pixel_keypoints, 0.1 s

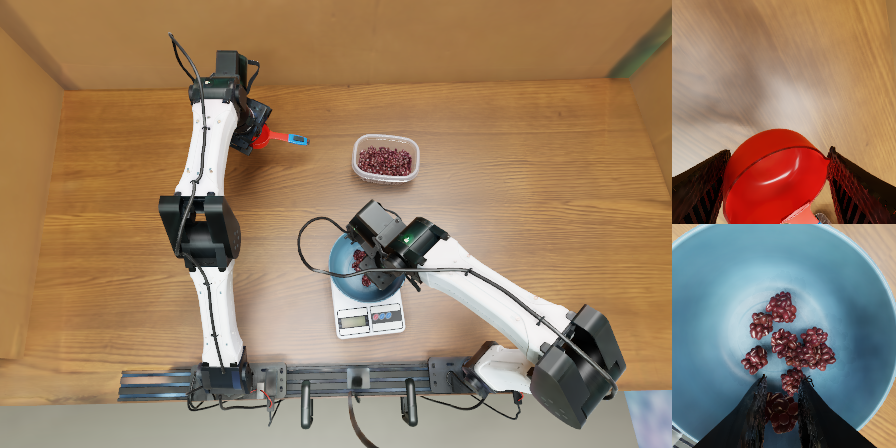R 88 86 806, -11 22 97, 72 -66 23, 19. L -194 -213 913, 4 4 100, 44 -90 2, 64. Camera 903, -1 -34 -94

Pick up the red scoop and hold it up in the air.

R552558525534577521544561520 L403339494425339494411383496
